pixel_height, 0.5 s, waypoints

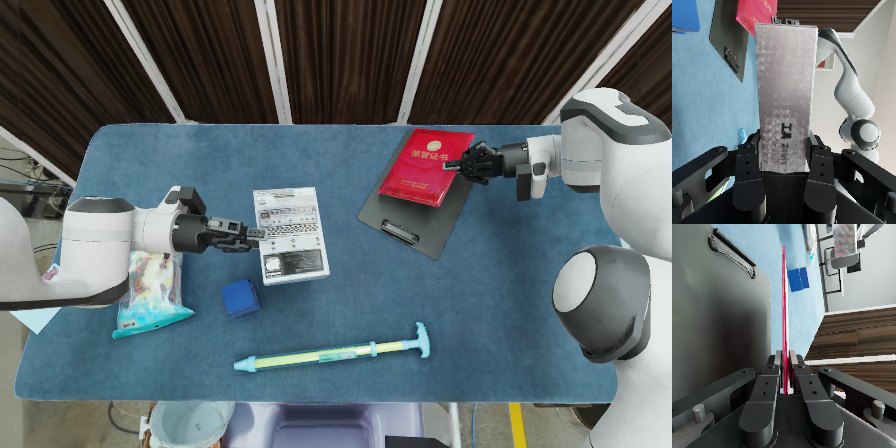R 278 727 444, -91 40 10, -37 -90 21, 6. L -140 661 241, 100 5 -6, 5 -100 1, 39. Camera 831, 1 92 38, 100 -1 0

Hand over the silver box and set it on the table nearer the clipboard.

R452168101500497501494 L264235172501501494461
